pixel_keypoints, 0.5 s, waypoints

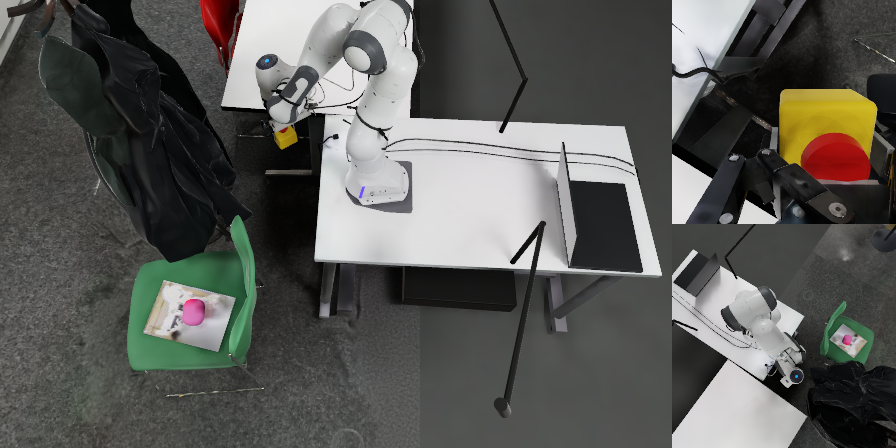R -187 -324 1829, 5 45 89, -85 48 -20, 71. Camera 1611, 0 -46 -89

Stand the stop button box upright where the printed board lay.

R461259549471291543458297549
